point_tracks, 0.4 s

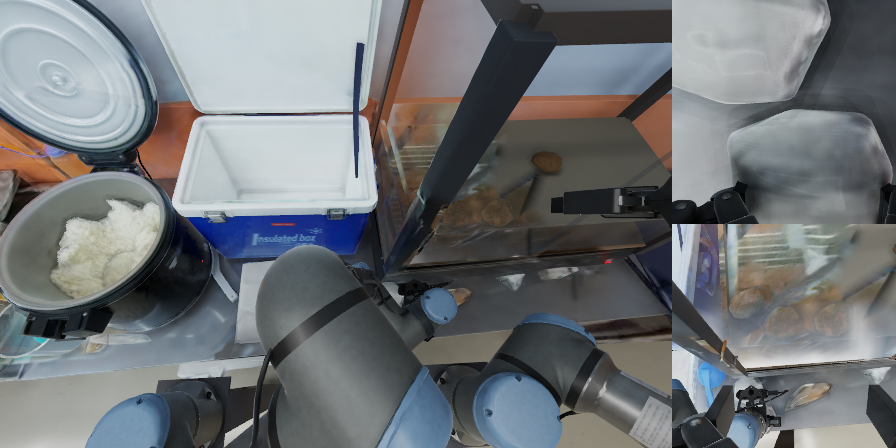R 345 -25 395, -7 -2 100, 100 1 7, 88. L 219 321 889, -2 47 88, 100 -5 5, 68. Camera 942, 3 -47 -88
0: (699.6, 200.8, 0.276)
1: (547.2, 205.5, 0.392)
2: (619.6, 206.8, 0.399)
10: (416.4, 319.8, 0.783)
11: (419.7, 325.3, 0.892)
12: (392.0, 327.3, 0.887)

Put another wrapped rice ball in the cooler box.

10: (417.2, 319.4, 0.776)
11: (419.8, 325.0, 0.884)
12: (393.3, 326.9, 0.879)
